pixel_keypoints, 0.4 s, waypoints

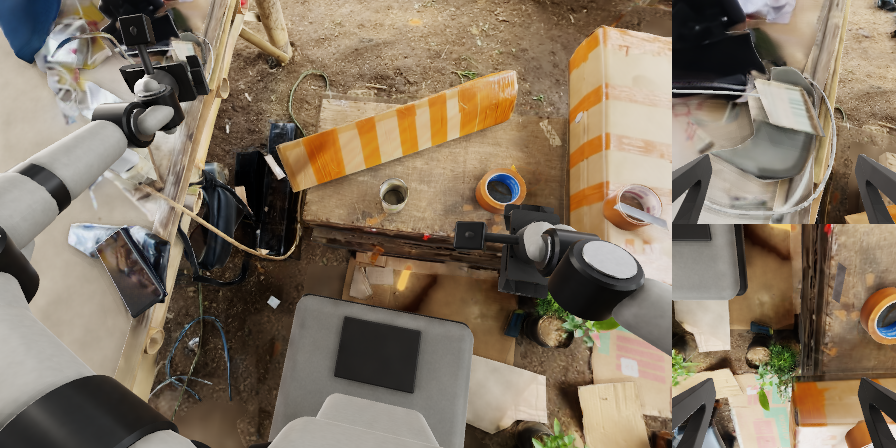R 290 52 607, 10 24 97, 17 -96 22, 89. L -306 -298 702, -5 -66 75, 99 -12 -5, 89. Camera 919, -10 -25 -96

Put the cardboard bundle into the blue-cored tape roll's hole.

L324301512372258509315271510
